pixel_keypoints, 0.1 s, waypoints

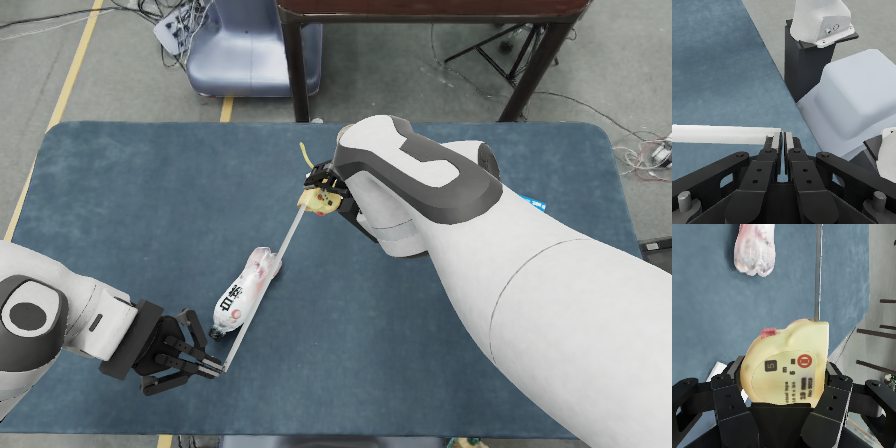R -23 -54 758, -65 4 76, -66 -53 -54, 61. L -192 215 622, 66 53 53, -38 85 -37, 3. Camera 868, -1 -40 -92

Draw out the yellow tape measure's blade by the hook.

R534446501495465487481447515 L299671497368725500374707498
